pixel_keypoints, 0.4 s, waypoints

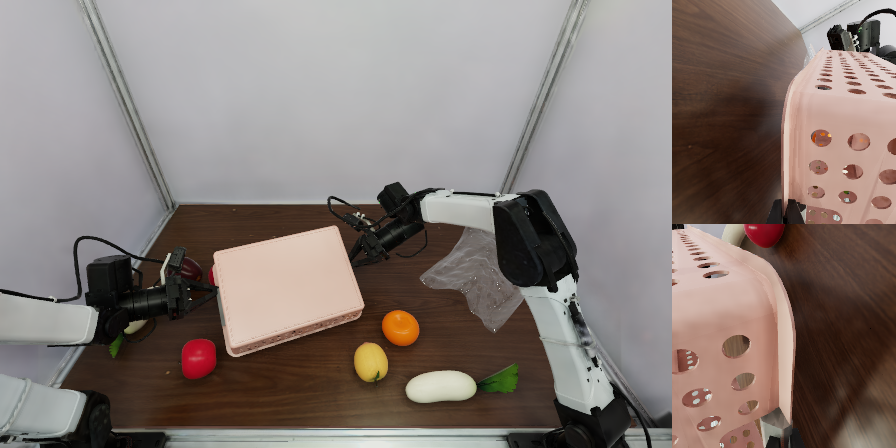R 32 94 763, -83 55 11, 30 27 91, 5. L -263 144 684, 86 -9 50, 41 -46 -79, 5. Camera 651, 0 -78 -63

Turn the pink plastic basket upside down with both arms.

R546536534507580533511584520 L320629527382621547380628532
